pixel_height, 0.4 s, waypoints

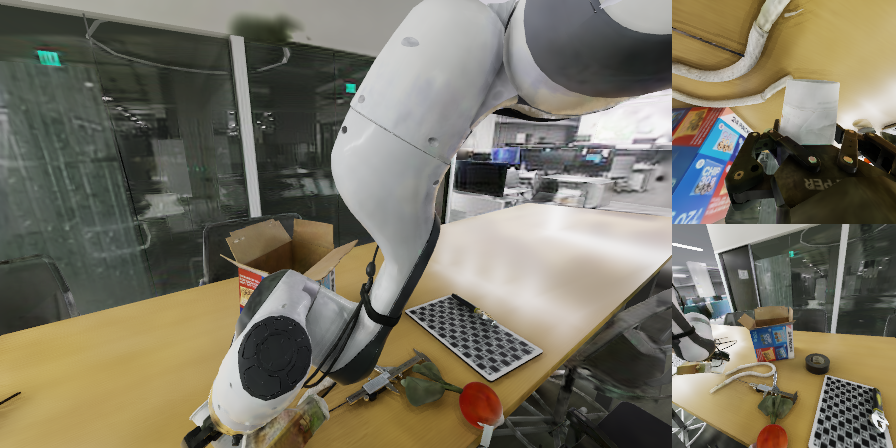R -204 462 355, -41 80 43, -65 7 -76, 83. Camera 531, -1 29 96, 100 3 0

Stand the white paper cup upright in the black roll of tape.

R264388084508517505500
